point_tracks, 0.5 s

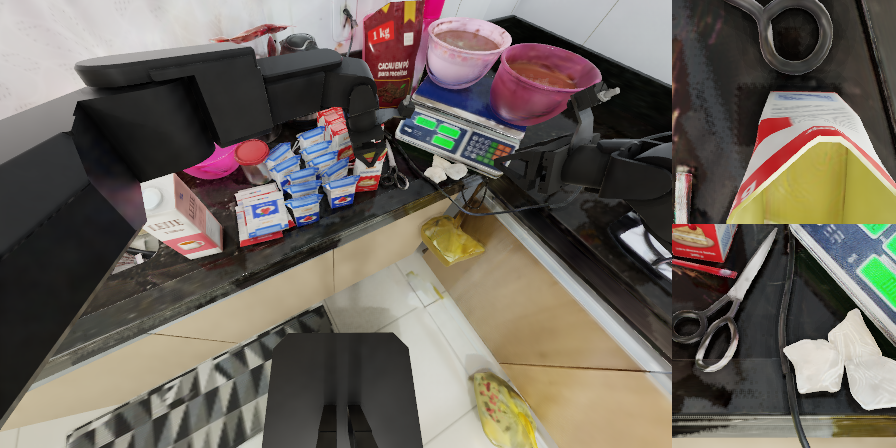R 321 -120 413, -37 -35 86, 90 -38 24, 51. L 76 -173 549, 23 44 87, 16 86 -48, 66. Base. Camera 503, 0 -50 -87
0: (602.2, 167.3, 0.310)
1: (497.3, 164.5, 0.405)
2: (524.8, 152.6, 0.422)
10: (360.9, 109.5, 0.445)
11: (371.4, 166.2, 0.528)
12: (363.5, 140.9, 0.569)
base: (0.000, 0.000, 0.000)

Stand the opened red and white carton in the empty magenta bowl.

0: (602.2, 167.2, 0.310)
1: (497.0, 164.6, 0.405)
2: (524.9, 152.5, 0.422)
10: (360.5, 112.4, 0.449)
11: (370.5, 166.6, 0.535)
12: (363.6, 144.6, 0.571)
